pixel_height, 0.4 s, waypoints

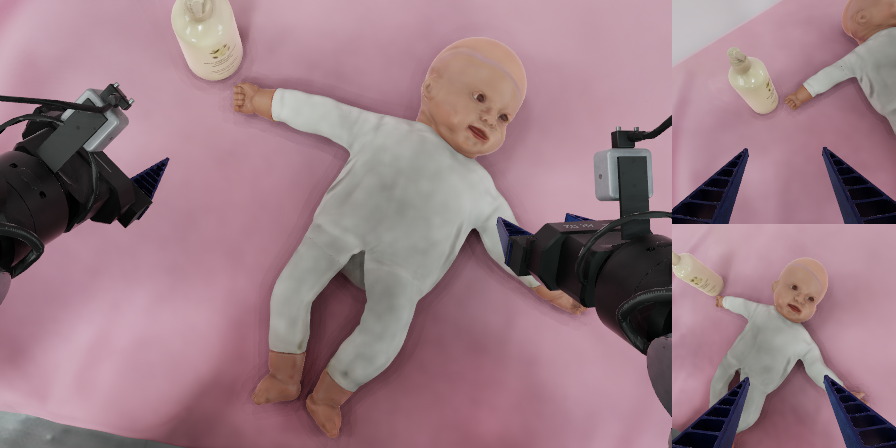R 199 812 140, -31 79 53, 95 30 10, 76. L -208 846 235, 44 69 57, 69 14 -71, 75. Camera 1034, 0 99 17, 100 0 0

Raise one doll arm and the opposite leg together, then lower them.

R501255207454516531500 L182128160496537526499
